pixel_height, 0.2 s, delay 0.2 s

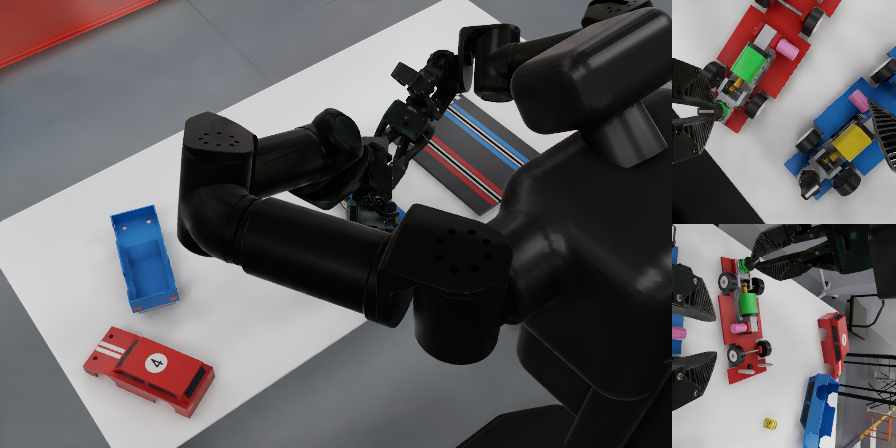R 37 1082 944, -60 50 -63, -72 1 69, 30. L 42 1116 785, 0 100 4, 100 1 -5, 7. Camera 1170, -1 78 62, 100 1 0

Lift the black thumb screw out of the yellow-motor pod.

R363188088500500500501 L366272054499570504493
